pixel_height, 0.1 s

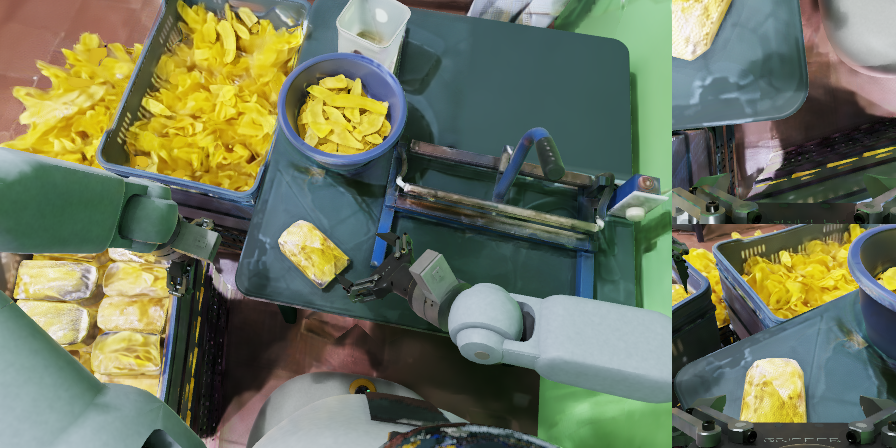R 35 855 241, -56 66 51, 70 4 72, 103. L -255 924 238, 3 100 2, -31 3 -95, 103. Camera 1027, 0 94 33, 100 0 0

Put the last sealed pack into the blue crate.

R360257177500500500499 L222261103500509500499
